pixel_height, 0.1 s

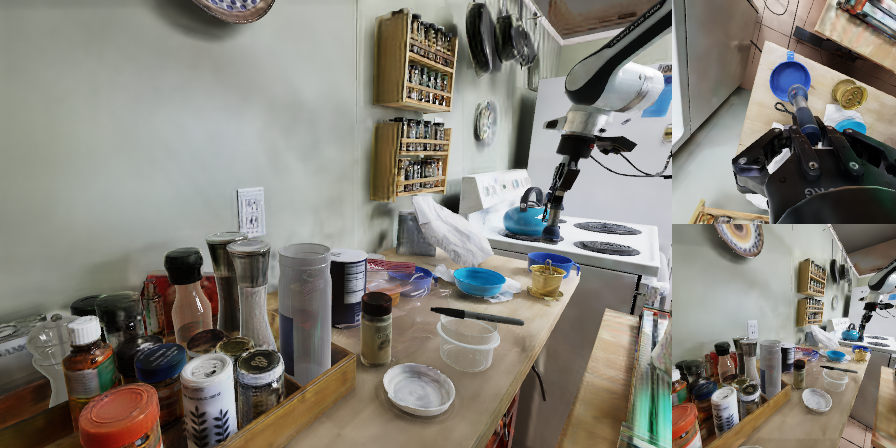R 584 117 873, -19 98 6, -38 -2 -92, 27. Camera 330, 0 21 98, 100 0 0

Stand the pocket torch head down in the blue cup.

R556199214501498496473
